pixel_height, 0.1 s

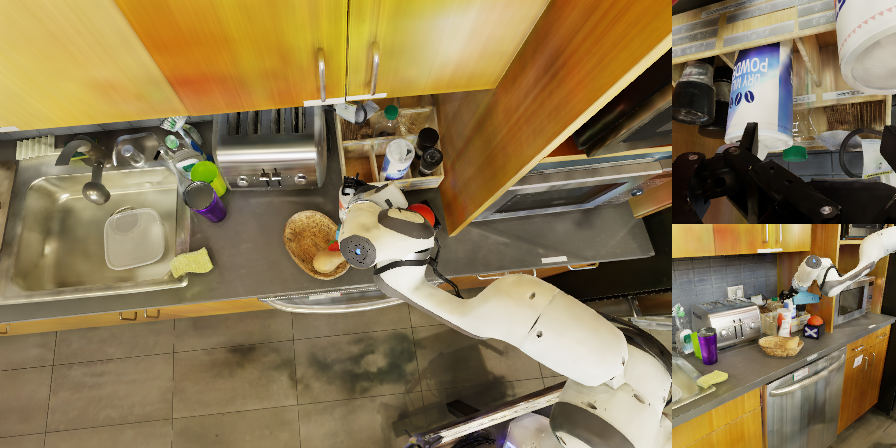R 96 882 388, 18 67 72, -97 0 25, 87. Camera 1095, -1 96 29, 100 1 0

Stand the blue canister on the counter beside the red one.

R386175206497499500500
